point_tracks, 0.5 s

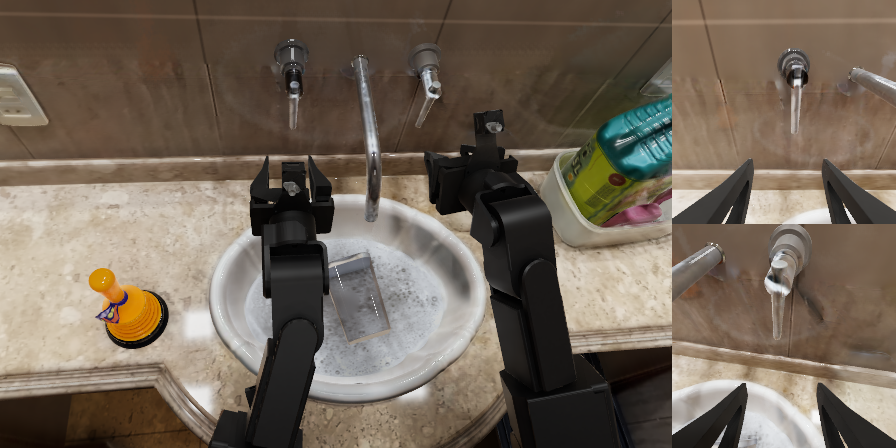R 157 -97 674, -26 -57 78, 96 -19 19, 53. L -63 -79 641, -10 -85 52, 99 -3 13, 53. Base. Camera 794, 10 -47 -88
0: (490.9, 200.8, 0.581)
1: (423.2, 160.0, 0.668)
2: (470.6, 151.4, 0.681)
10: (293.5, 242.7, 0.578)
11: (316.0, 164.9, 0.645)
12: (261.4, 165.9, 0.636)
base: (0.000, 0.000, 0.000)

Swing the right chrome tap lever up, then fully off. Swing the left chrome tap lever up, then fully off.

0: (487.0, 174.8, 0.584)
1: (421.2, 136.1, 0.670)
2: (467.2, 128.5, 0.683)
10: (304.1, 216.1, 0.594)
11: (325.4, 143.8, 0.662)
12: (273.5, 144.2, 0.654)
base: (0.000, 0.000, 0.001)
